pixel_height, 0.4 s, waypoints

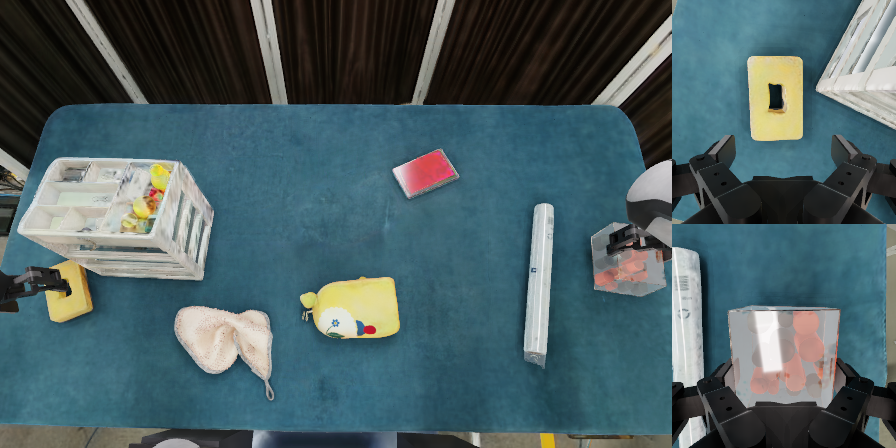R 536 735 218, 0 100 0, 99 0 -14, 78. L -523 728 140, 7 99 11, 92 -10 38, 85. Camera 841, -1 94 35, 100 1 0

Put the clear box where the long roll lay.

R608239144500514500460 L060302050499499500500
